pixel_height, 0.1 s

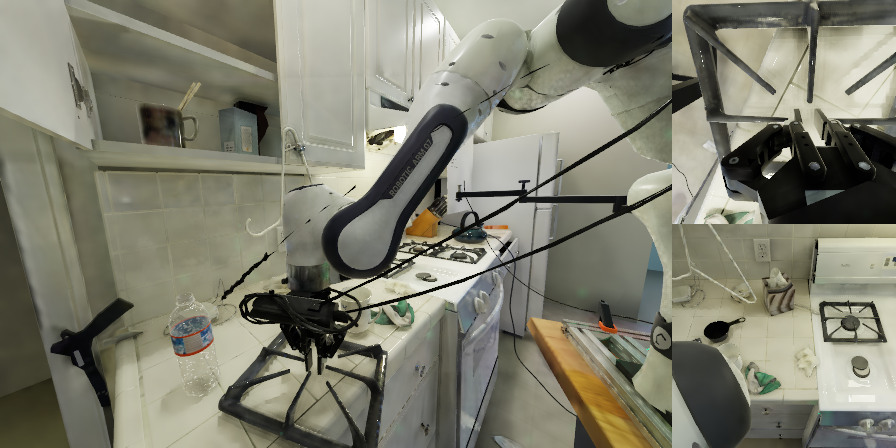R -52 338 382, 0 100 0, -95 0 30, 18. Camera 376, 0 15 99, 100 3 0

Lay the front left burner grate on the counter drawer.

R317369027500497500539
